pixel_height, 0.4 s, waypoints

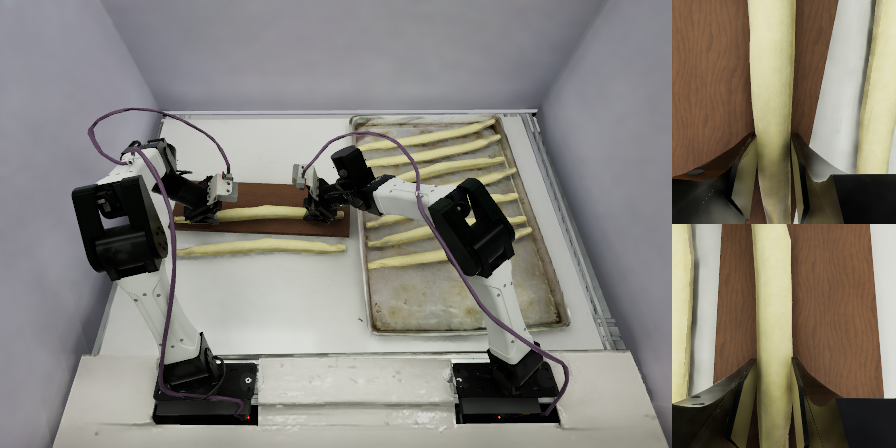R -71 817 505, -86 51 8, 4 -9 100, 27. L -295 819 496, 57 82 11, 12 5 -99, 27. Camera 859, 1 87 50, 100 -1 0

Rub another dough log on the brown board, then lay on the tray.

R309217042489501499485 L219220039494501495485
